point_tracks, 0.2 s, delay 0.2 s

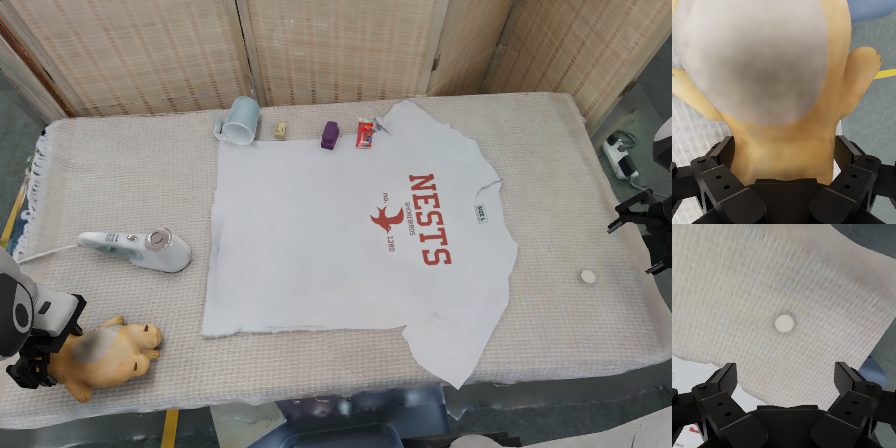R 544 46 763, -19 54 82, 49 78 -40, 85. L -503 247 766, -3 67 74, -9 73 -67, 85. Camera 844, 0 -46 -89
0: (689.9, 212.4, 0.664)
1: (610.3, 227.0, 0.783)
2: (654.4, 272.7, 0.742)
10: (30.4, 325.5, 0.677)
11: (48.1, 385.6, 0.731)
12: (78.5, 331.6, 0.801)

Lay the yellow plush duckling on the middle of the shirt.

0: (689.9, 212.6, 0.664)
1: (610.3, 227.1, 0.783)
2: (654.3, 272.8, 0.742)
10: (30.8, 325.4, 0.677)
11: (55.3, 373.6, 0.745)
12: (73.2, 341.7, 0.787)
